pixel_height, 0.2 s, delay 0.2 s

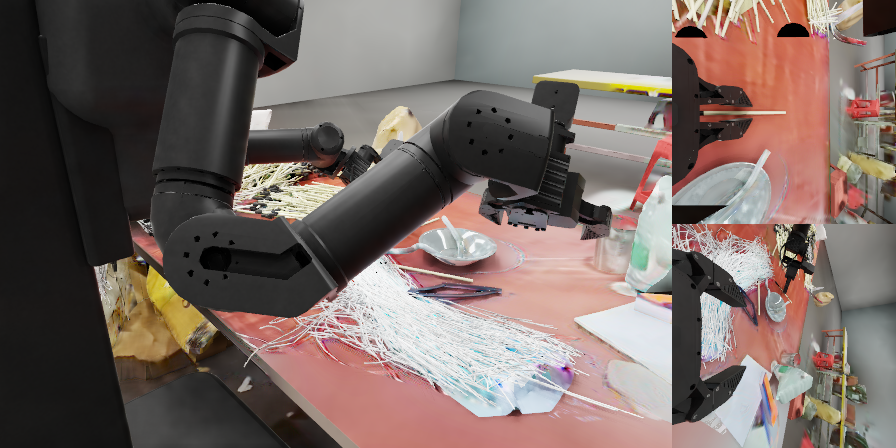R 301 297 687, 33 58 74, 91 3 -42, 108. L 185 505 1193, 48 78 41, 65 0 -76, 23. Camera 528, 0 39 92, 100 0 0

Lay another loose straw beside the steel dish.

L409224022499500500501
